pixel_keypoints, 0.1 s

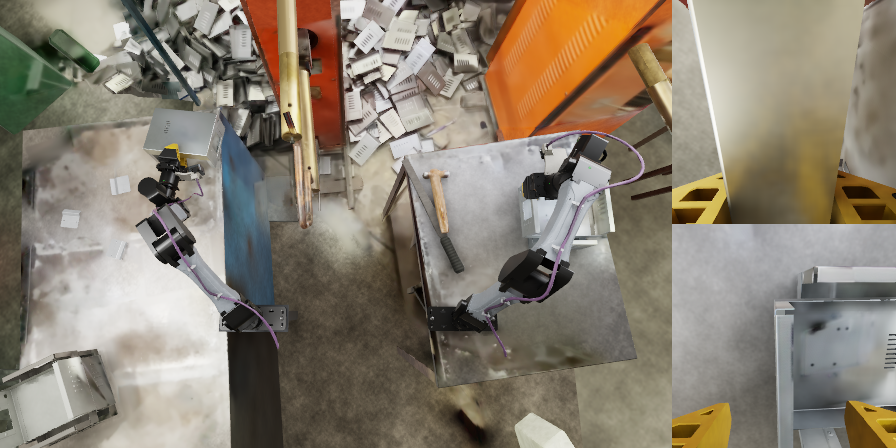R 548 -92 1089, 10 5 99, 99 -2 -10, 56. L -510 -239 1319, 15 -95 27, 5 28 96, 34. Camera 1257, -5 -21 -98

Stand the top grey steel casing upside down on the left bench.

R725438504689448503717447506 L329443497334391478331388502
